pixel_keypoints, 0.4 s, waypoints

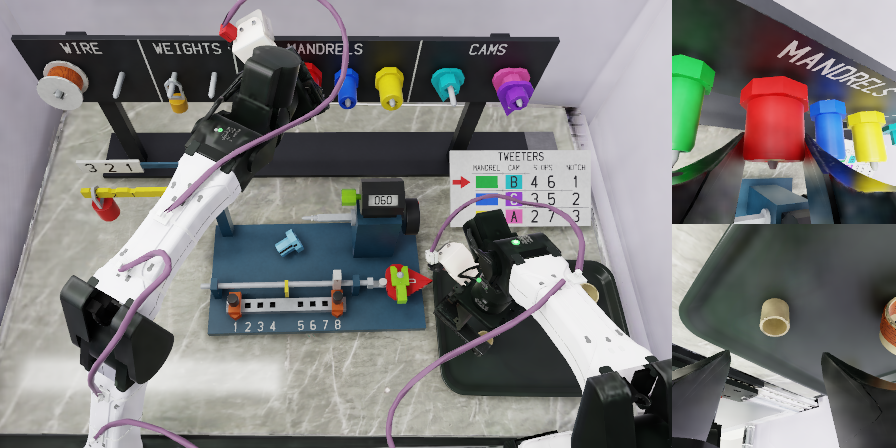R 259 177 901, -3 46 89, 70 -62 35, 85. L -54 -204 837, 14 -59 79, 88 -30 -38, 50. Camera 951, 3 -46 -89

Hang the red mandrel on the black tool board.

R675622500633691499672623501 L449357503473300512458310493
